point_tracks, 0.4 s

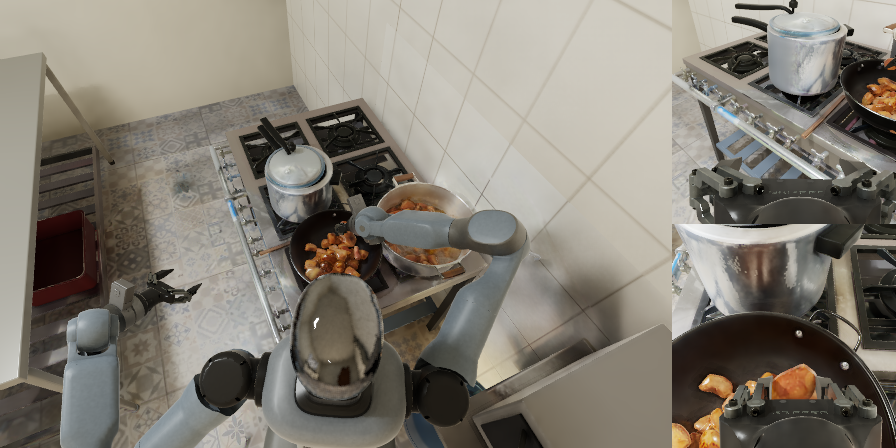R 23 8 1290, -28 4 96, 89 -36 27, 45. L -445 158 1061, 34 -27 90, 90 37 -23, 103. Camera 1210, 2 -57 -82
0: (352.8, 224.9, 1.175)
1: (334.3, 229.4, 1.281)
2: (350.0, 223.0, 1.299)
10: (155.7, 294.7, 0.954)
11: (204.5, 285.0, 1.047)
12: (171.6, 268.3, 1.076)

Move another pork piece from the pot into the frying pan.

0: (340.2, 231.8, 1.194)
1: (322.4, 236.6, 1.298)
2: (335.5, 229.6, 1.316)
